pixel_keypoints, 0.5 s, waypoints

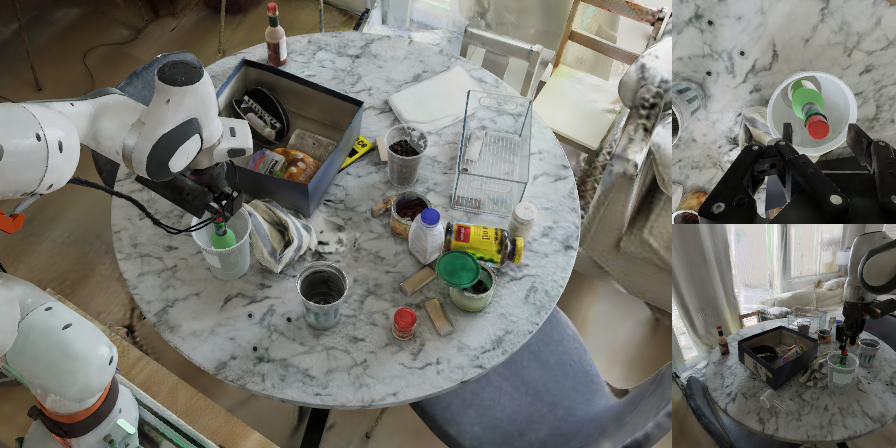R -226 -28 1322, 0 57 82, -82 -47 33, 55. Camera 1266, 0 -58 -82

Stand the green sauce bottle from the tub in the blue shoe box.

R374436532399509529367481529
